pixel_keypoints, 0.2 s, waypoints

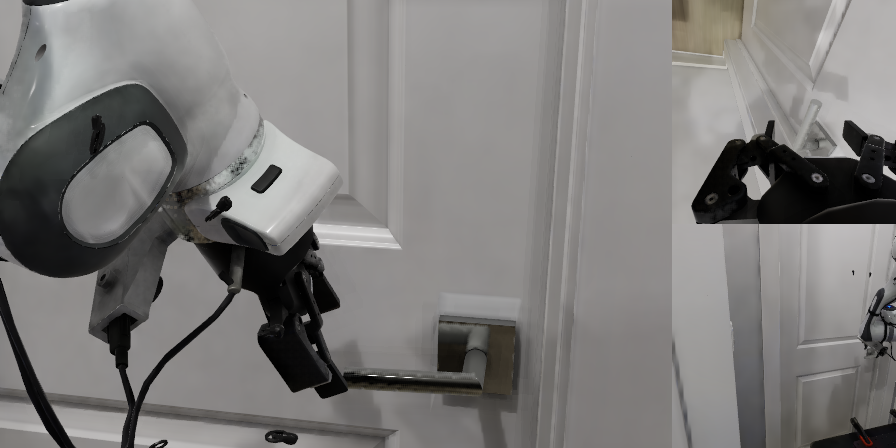R -4 94 729, 39 67 63, -6 -66 74, 76. Camera 659, 0 -94 -34

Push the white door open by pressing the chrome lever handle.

R460588552525781565533655535
